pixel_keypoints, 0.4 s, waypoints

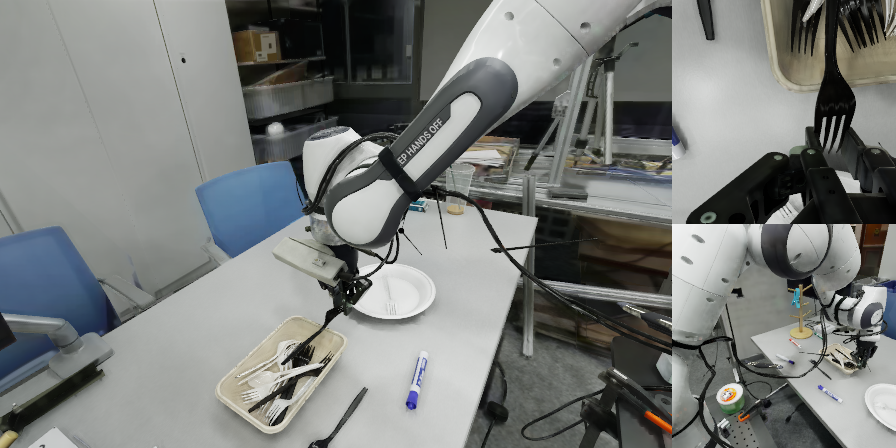R 14 164 655, 7 87 48, -76 -26 59, 23. Camera 535, -7 -89 -44

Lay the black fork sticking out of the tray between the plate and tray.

R500537536506611547497611508
